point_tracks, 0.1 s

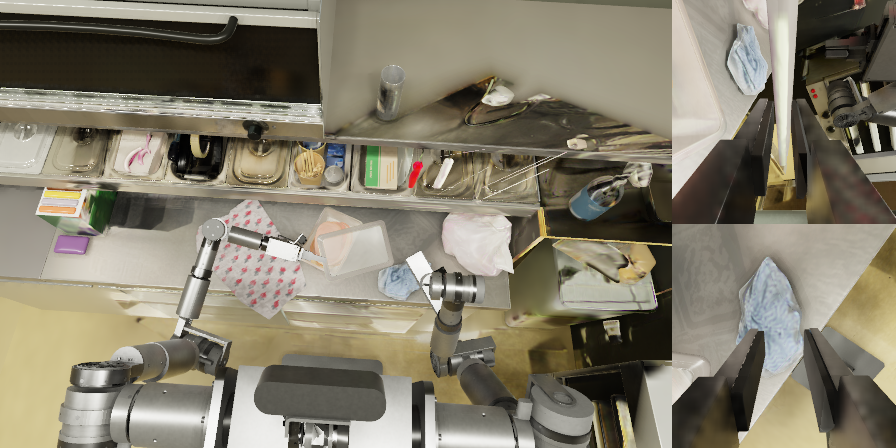R 239 152 1177, 13 9 99, 49 86 -14, 20. L -41 100 1237, 95 28 13, 14 1 -99, 8. Camera 1315, 0 -38 -92
0: (428.3, 282.3, 1.059)
1: (420.8, 274.0, 1.180)
2: (428.4, 286.9, 1.175)
10: (280.6, 247.8, 1.221)
11: (322.2, 259.7, 1.223)
12: (321.1, 258.8, 1.251)

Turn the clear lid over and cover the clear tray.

0: (428.0, 282.8, 1.059)
1: (420.1, 274.3, 1.181)
2: (427.6, 287.3, 1.175)
10: (274.9, 258.9, 1.241)
11: (317.3, 260.5, 1.241)
12: (316.9, 262.2, 1.260)
